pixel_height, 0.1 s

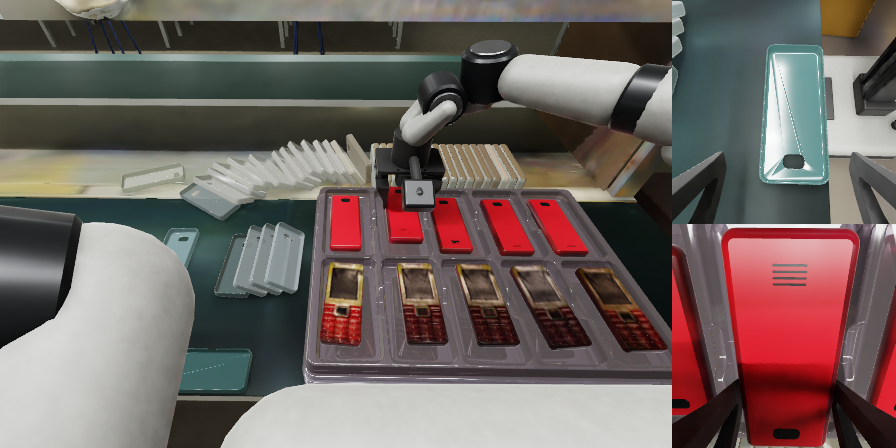R 115 392 433, 0 100 -1, -100 0 2, 55. L -256 436 189, 71 70 2, 2 0 -100, 77. Base. Camera 500, 0 72 70, 100 0 0

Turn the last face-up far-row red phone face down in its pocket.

R401202108500500500489 L145350062500500500501
